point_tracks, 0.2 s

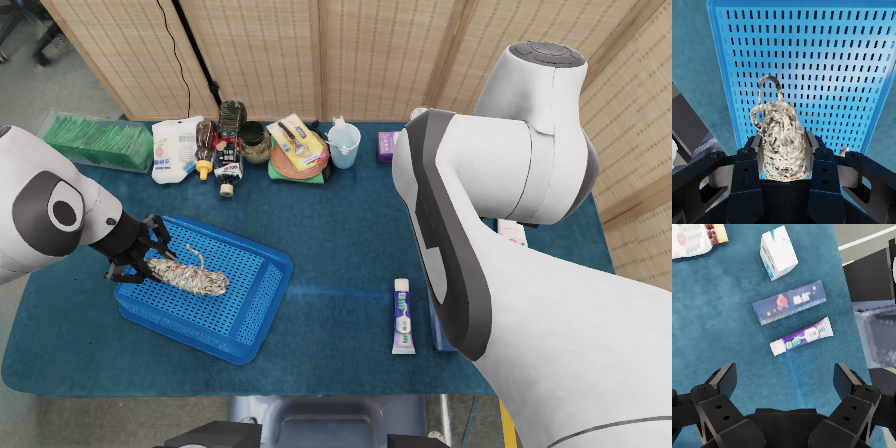R 200 26 612, 0 58 82, -33 77 -54, 85. L -332 80 689, 26 54 80, 35 -83 45, 33. Camera 850, 0 -38 -93
0: (476.8, 193.5, 0.514)
1: (458.7, 215.7, 0.641)
2: (449.2, 264.9, 0.584)
10: (114.8, 233.2, 0.593)
11: (169.8, 253.9, 0.701)
12: (154.1, 278.4, 0.677)

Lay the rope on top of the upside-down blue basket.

0: (476.9, 193.6, 0.514)
1: (458.7, 215.8, 0.641)
2: (449.2, 265.1, 0.584)
10: (125.0, 229.0, 0.616)
11: (173.8, 255.1, 0.719)
12: (162.6, 271.9, 0.701)
